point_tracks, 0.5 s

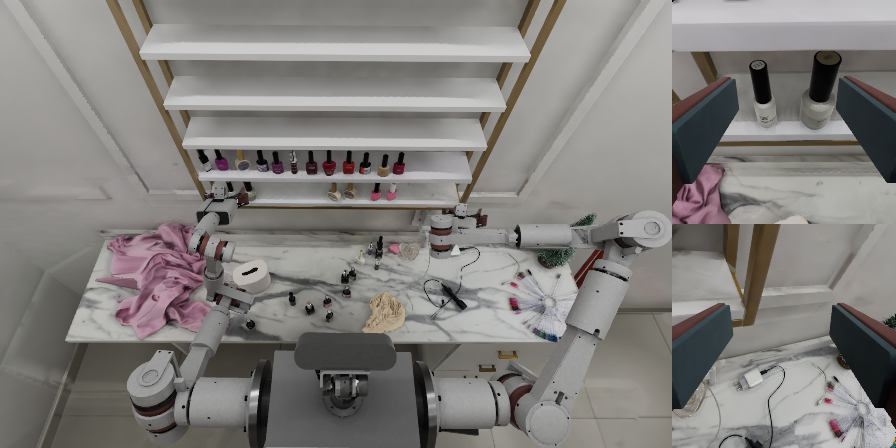R 392 -39 1100, 49 -33 81, 87 16 -46, 59. L -310 -99 1101, 0 -44 90, 100 1 1, 59. Camera 1359, 1 -55 -83
0: (459.3, 224.0, 1.003)
1: (454.4, 208.9, 1.118)
2: (482.1, 212.8, 1.082)
10: (220.6, 207.1, 0.993)
11: (245.2, 191.0, 1.101)
12: (218.5, 190.7, 1.101)

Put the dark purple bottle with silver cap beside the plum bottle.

0: (459.3, 224.0, 1.003)
1: (454.4, 208.8, 1.119)
2: (482.2, 212.8, 1.082)
10: (307.0, 232.7, 1.082)
11: (328.5, 220.3, 1.187)
12: (304.2, 217.3, 1.198)
